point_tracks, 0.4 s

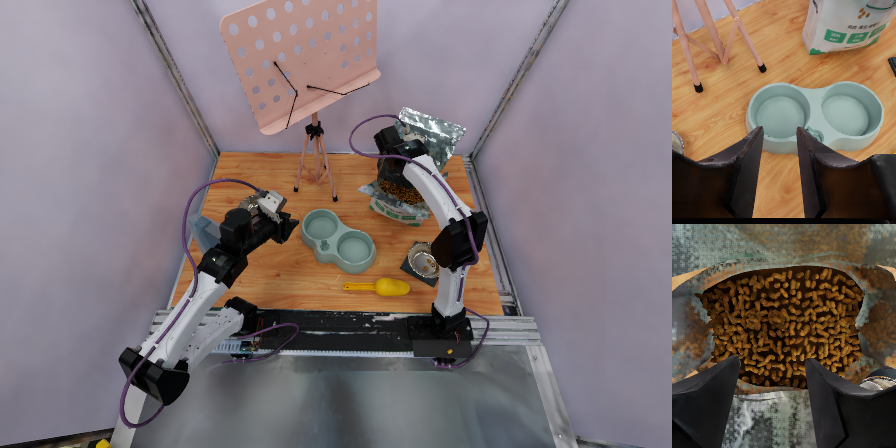R 210 -144 932, 34 -8 94, 88 39 -28, 58. L -130 -16 816, 61 -52 60, 78 53 -33, 30. Camera 941, -1 -51 -86
0: (393.9, 177.9, 0.820)
1: (388.3, 176.6, 0.943)
2: (410.2, 184.7, 0.921)
10: (259.7, 241.4, 0.743)
11: (297.8, 223.2, 0.808)
12: (285.2, 214.1, 0.824)

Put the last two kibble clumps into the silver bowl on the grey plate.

0: (394.6, 176.4, 0.818)
1: (387.6, 175.9, 0.942)
2: (409.5, 184.2, 0.922)
10: (259.7, 241.4, 0.743)
11: (297.7, 223.1, 0.807)
12: (285.3, 214.1, 0.824)
